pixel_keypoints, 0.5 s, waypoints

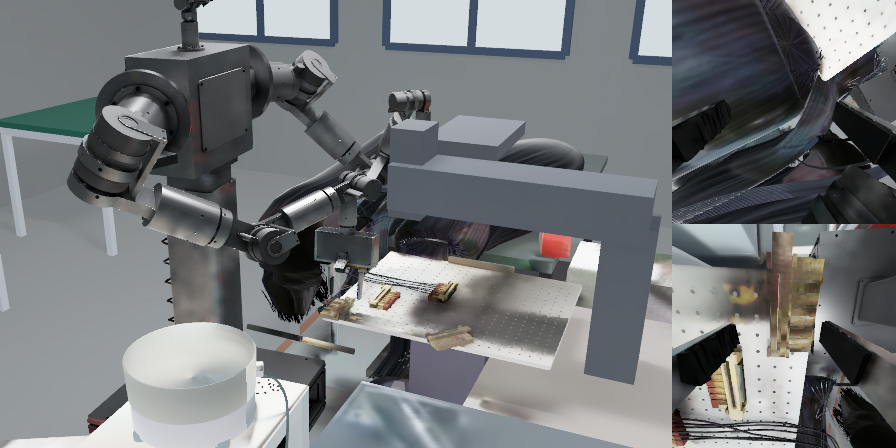R 24 181 1976, -3 97 25, -93 -12 35, 74. L 268 -102 2367, 0 94 35, -89 16 -42, 96. Camera 899, 0 -94 -34

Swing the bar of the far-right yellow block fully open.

R528540476549595496517602480
